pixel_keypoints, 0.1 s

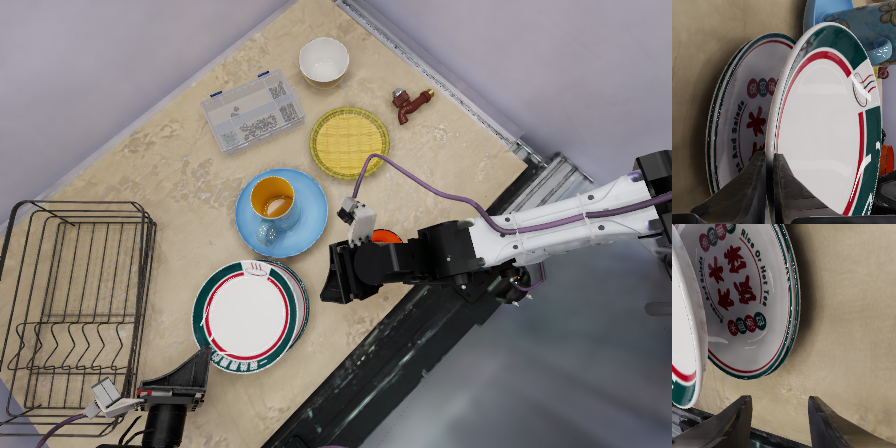R -7 120 662, -72 16 67, 66 -14 74, 35. L -238 229 646, -4 -81 59, 38 -56 -74, 5. Camera 767, -1 -24 -97

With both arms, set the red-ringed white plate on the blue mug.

R545597481473609445492599464 L354807500368690503366694497
